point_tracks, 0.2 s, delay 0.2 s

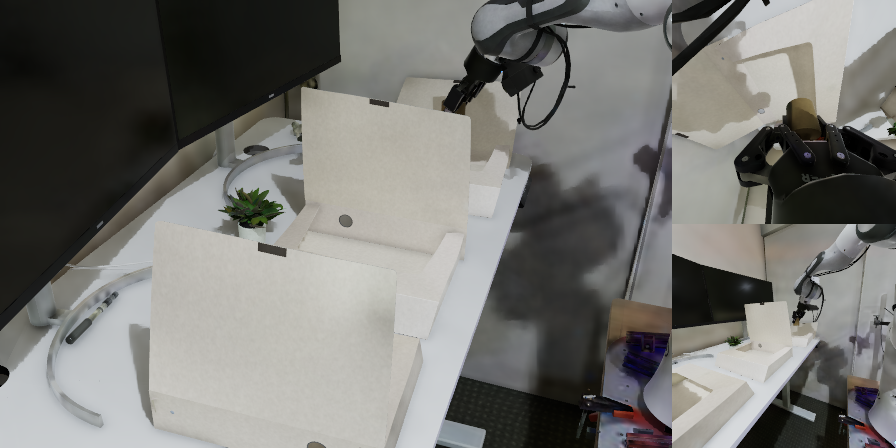R 251 -240 1579, -38 64 67, -57 40 -71, 53. Camera 745, 1 -87 -50
0: (480.0, 70.4, 1.498)
1: (459.1, 108.6, 1.604)
2: (443.7, 118.4, 1.553)

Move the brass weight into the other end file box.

0: (476.1, 77.5, 1.544)
1: (450.6, 114.0, 1.643)
2: (440.9, 121.6, 1.603)
